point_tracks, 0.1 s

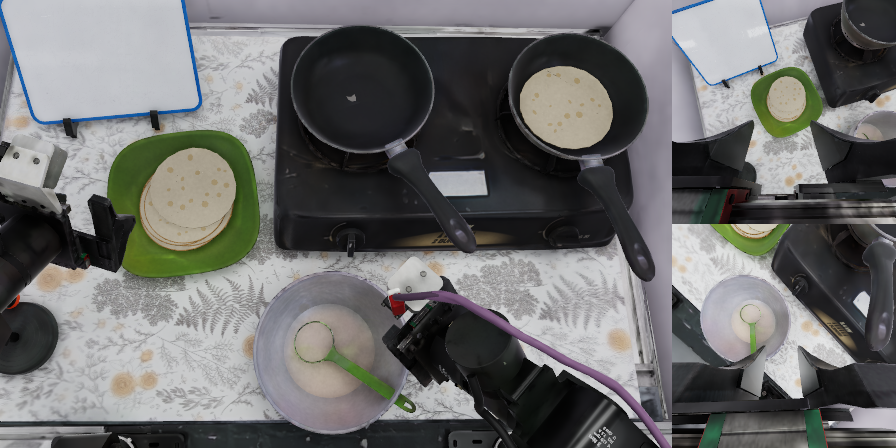R 95 124 630, -51 -32 80, 70 -70 17, 45. L -300 -19 616, 23 -63 74, 96 28 -7, 92. Camera 852, 3 -26 -96
0: (482.4, 376.3, 0.533)
1: (394.1, 341.9, 0.624)
2: (428.8, 304.2, 0.635)
10: (24.5, 277.4, 0.527)
11: (134.8, 221.2, 0.612)
12: (50.8, 196.3, 0.620)

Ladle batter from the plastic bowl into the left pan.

0: (484.4, 398.1, 0.546)
1: (400.0, 367.8, 0.641)
2: (431.1, 329.3, 0.651)
10: (0.5, 309.5, 0.503)
11: (123.5, 248.6, 0.581)
12: (39.2, 213.4, 0.590)
